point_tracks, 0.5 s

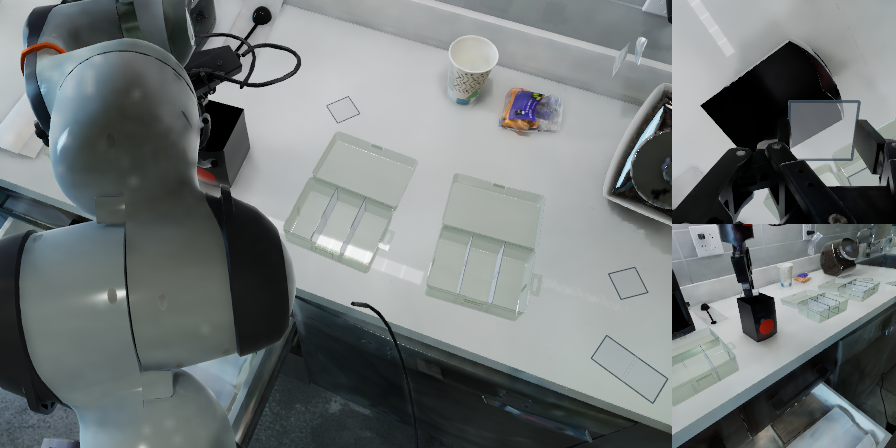R -242 -169 985, 2 46 89, -81 53 -26, 48. Camera 962, 0 -45 -89
0: (165.5, 67.8, 0.878)
1: (203.6, 108.4, 0.994)
2: (166.9, 129.1, 0.976)

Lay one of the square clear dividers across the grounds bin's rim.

0: (163.0, 83.2, 0.893)
1: (188.9, 127.1, 1.004)
2: (174.2, 135.4, 0.997)
